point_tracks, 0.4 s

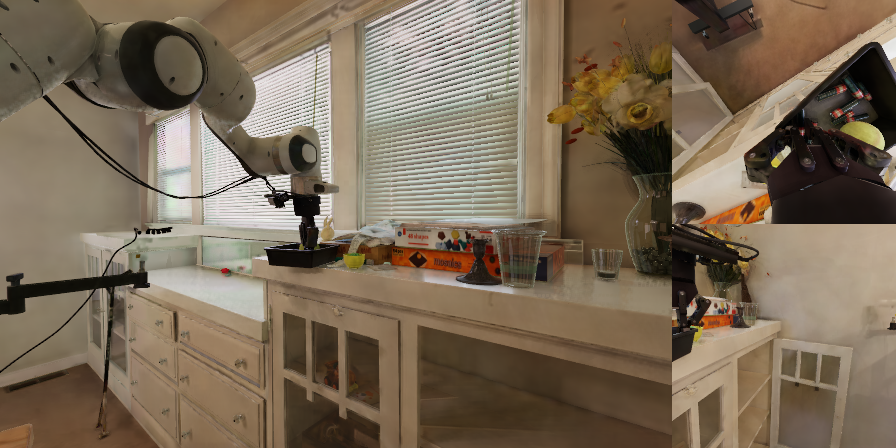R -75 90 909, 3 100 8, -31 -7 95, 20. Camera 152, -1 -100 -4
0: (307.6, 213.2, 0.899)
1: (310.8, 257.5, 0.890)
2: (307.5, 255.2, 0.928)

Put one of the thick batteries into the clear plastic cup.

0: (307.5, 214.3, 0.900)
1: (310.9, 258.7, 0.891)
2: (307.4, 256.2, 0.929)
